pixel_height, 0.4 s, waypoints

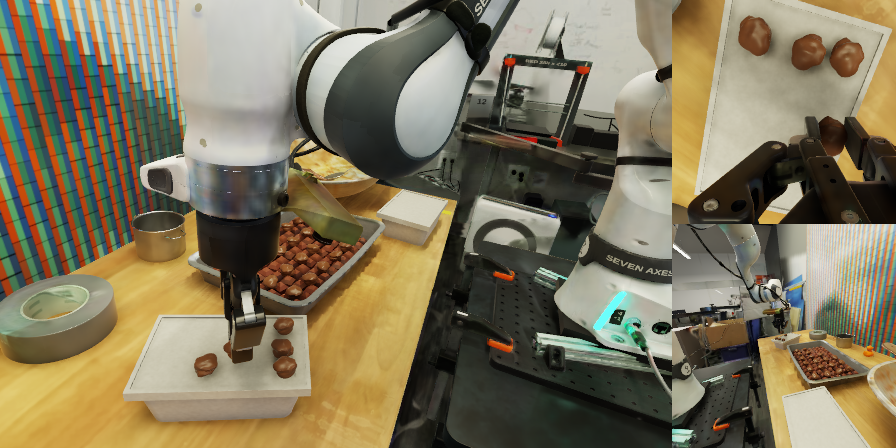R -77 309 323, -1 100 0, 37 1 -93, 21. Camera 414, 4 43 90, 100 -9 0

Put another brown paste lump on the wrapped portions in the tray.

R258270104499539499499
